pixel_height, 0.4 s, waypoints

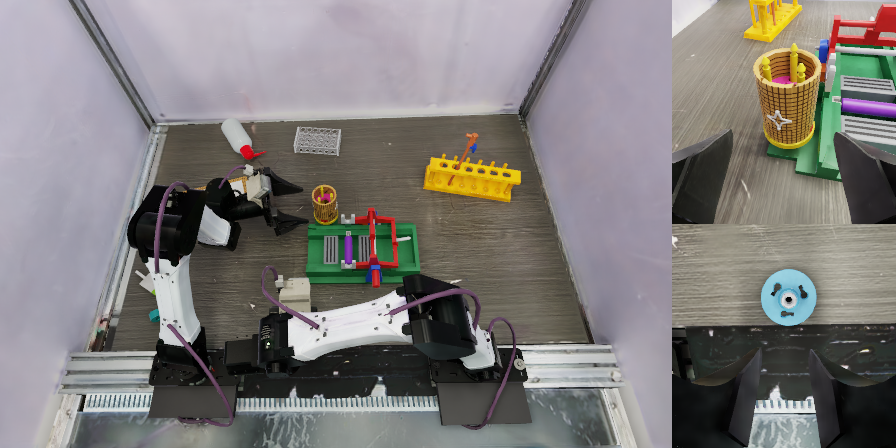R -108 859 214, 0 83 55, 100 1 -1, 41. L -116 854 548, 98 -1 20, 20 4 -98, 87. Camera 950, -3 87 50, 100 3 0

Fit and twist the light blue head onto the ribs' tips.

R299333085511506498499 L303207089494502501501
